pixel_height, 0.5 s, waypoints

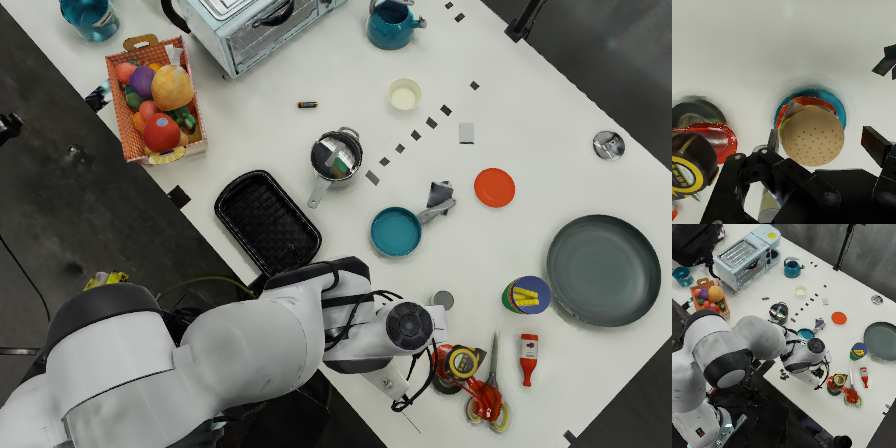R 108 1119 35, 0 100 0, -80 0 61, 87. Camera 1179, 0 97 23, 100 0 0

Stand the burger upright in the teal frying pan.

R390332044499499500501
